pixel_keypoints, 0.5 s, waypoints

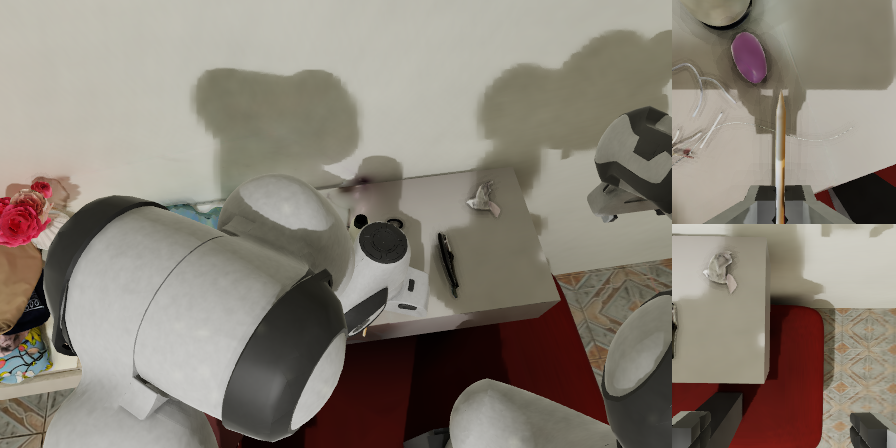R 486 -20 787, 0 46 89, 99 -13 6, 78. L 66 154 928, 0 46 89, 98 19 -10, 4. Camera 947, 0 -45 -89

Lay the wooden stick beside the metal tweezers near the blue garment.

R844420500769488500828476500 L520573459523610464512608463
